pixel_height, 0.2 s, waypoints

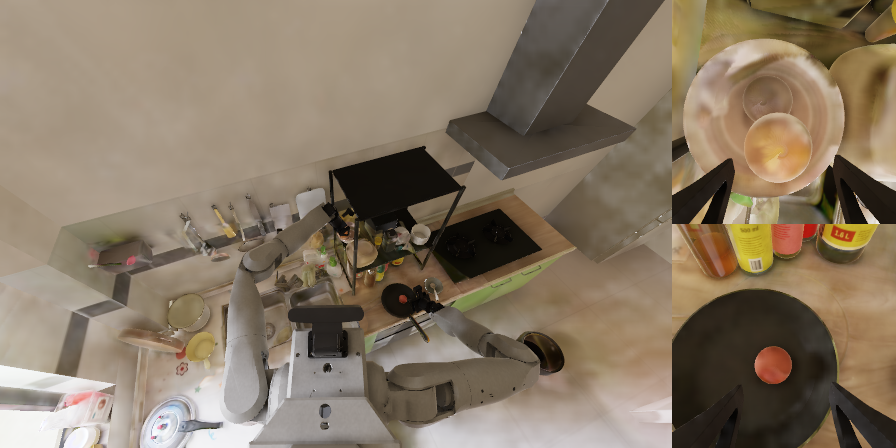R 398 1414 560, -34 70 63, 88 0 47, 62. L 11 1127 834, 39 92 10, 50 -12 -86, 71. Camera 1540, -2 79 62, 100 3 0

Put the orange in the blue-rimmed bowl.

R424299171508509503501 L344231402499500501501
